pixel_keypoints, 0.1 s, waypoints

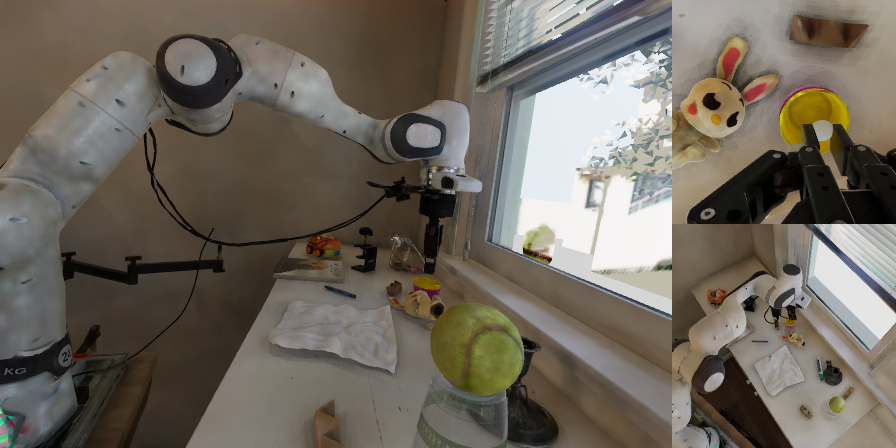R 207 95 722, -8 99 14, 37 -10 92, 17. Camera 253, 9 -99 -14

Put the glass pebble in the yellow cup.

R598508506590589517591585495
